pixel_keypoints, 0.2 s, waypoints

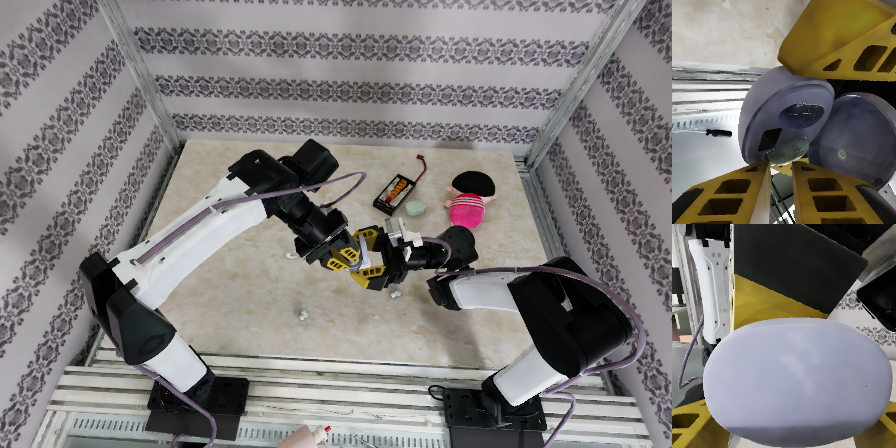R 34 66 679, -99 3 -15, -11 -82 57, 58. L 23 67 645, 61 62 50, 77 -61 -18, 9. Camera 837, 1 -57 -82

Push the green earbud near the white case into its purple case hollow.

R577548500521578501515530495 L463484466513541471502553471
